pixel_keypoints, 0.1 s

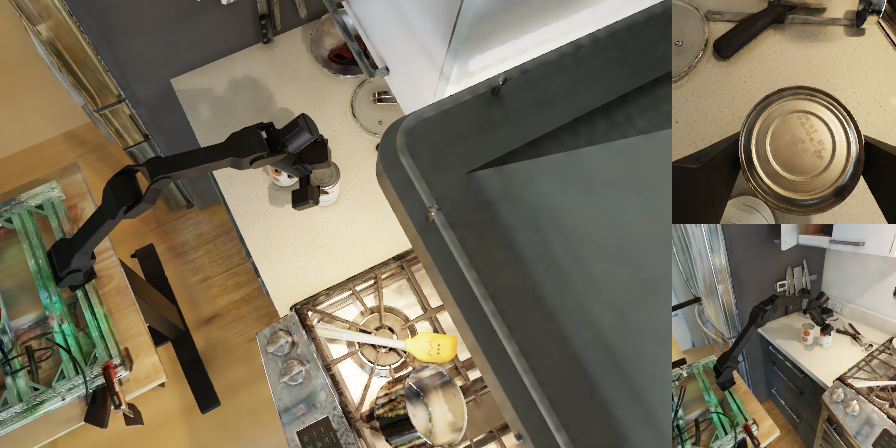R -29 -108 1465, 58 22 79, 6 95 -31, 70. Camera 1466, 0 -30 -95

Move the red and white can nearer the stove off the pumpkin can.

R453412488486416486489446494
